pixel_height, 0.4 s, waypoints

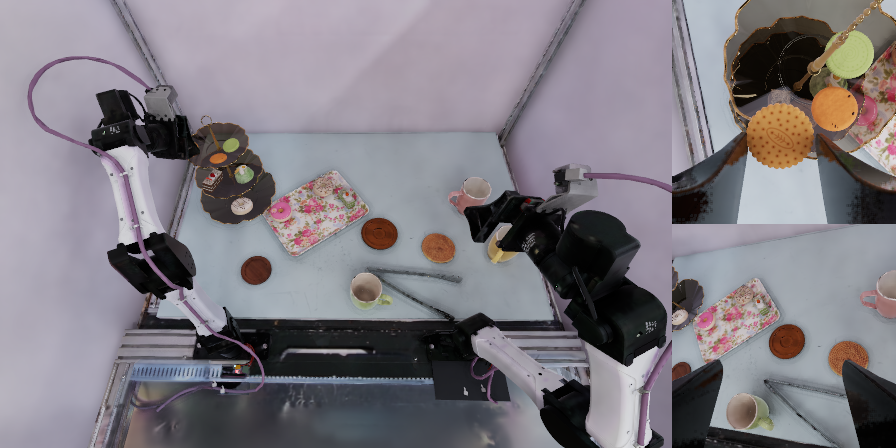R 270 523 329, -19 26 94, 95 31 11, 84. L -396 643 608, 20 63 75, 98 -6 -21, 46. Camera 951, -2 86 51, 100 2 0

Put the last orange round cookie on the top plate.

R493212428 L184138322514507501496
